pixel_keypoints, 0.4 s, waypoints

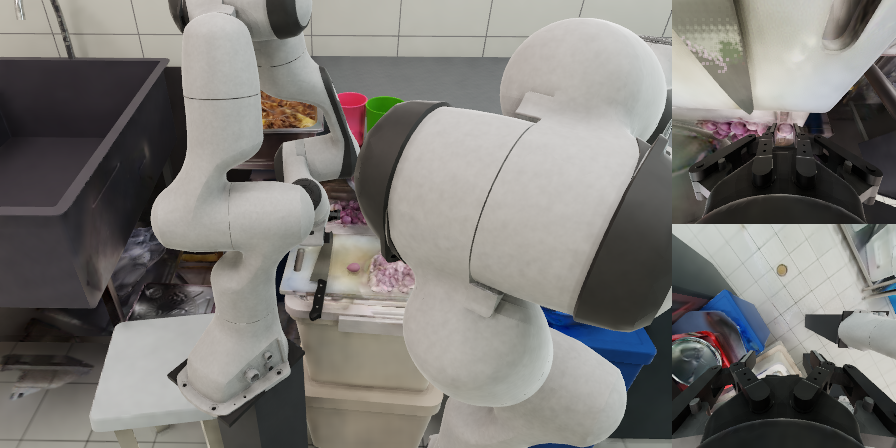R 403 37 845, 0 81 58, -60 46 -65, 85. L -52 -15 1356, 3 13 99, -100 -3 4, 25. Camera 829, 0 -80 -60

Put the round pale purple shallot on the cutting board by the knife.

L471475463472485466479486467
